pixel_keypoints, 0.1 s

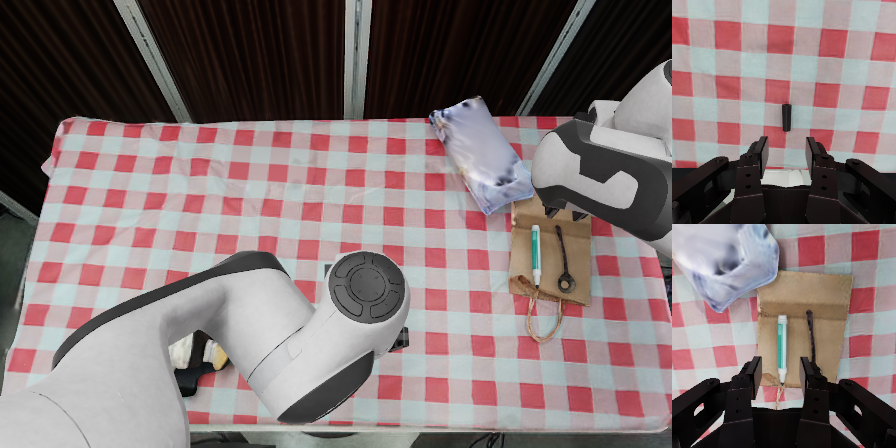R 378 -22 812, 1 39 92, 99 13 -7, 35. L 33 183 738, 1 39 92, 100 -1 -1, 35. Camera 895, -1 -39 -92

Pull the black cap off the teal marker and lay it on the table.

done
